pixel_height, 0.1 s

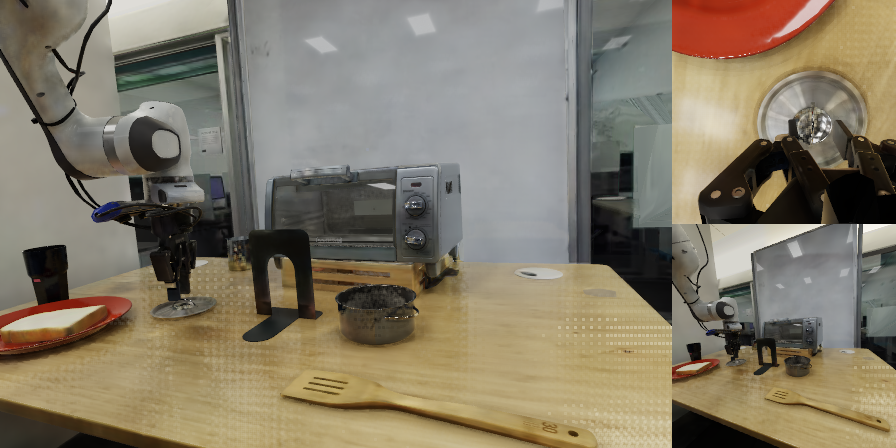R -317 207 747, -3 100 -1, 8 1 100, 39. Camera 245, -1 13 99, 100 7 0

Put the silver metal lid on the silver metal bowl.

R183296027501500497501
